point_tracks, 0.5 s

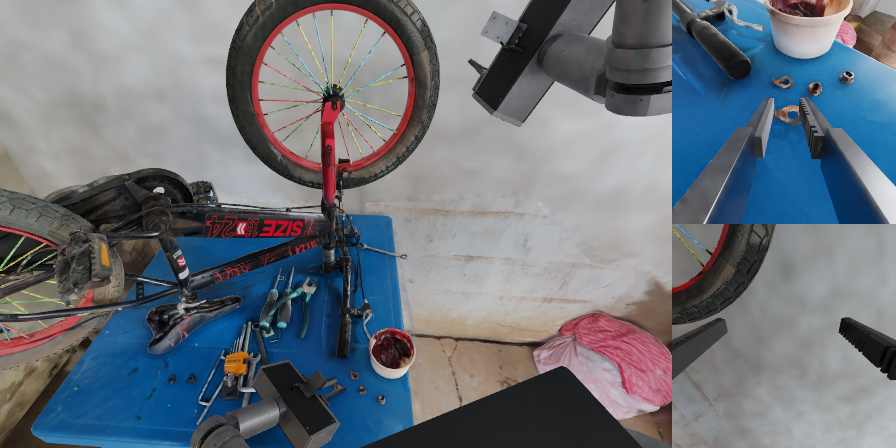R 237 -291 478, 1 -62 78, 35 -73 -59, 92. L 1 354 698, 58 17 79, 66 47 -59, 21. Base. Head -19 38. Camera 748, 0 -78 -62
0: (532.2, 44.0, 0.384)
1: (472.2, 67.6, 0.511)
2: (520.1, -14.4, 0.445)
10: (299.5, 400.9, 0.603)
11: (343.0, 393.7, 0.686)
12: (330.4, 379.2, 0.710)
base: (0.000, 0.000, 0.000)
head: (-0.329, 0.669)

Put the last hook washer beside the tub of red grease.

0: (532.1, 43.9, 0.384)
1: (472.2, 67.6, 0.511)
2: (519.9, -14.2, 0.446)
10: (307.0, 399.9, 0.624)
11: (348.2, 392.7, 0.707)
12: (336.3, 379.0, 0.730)
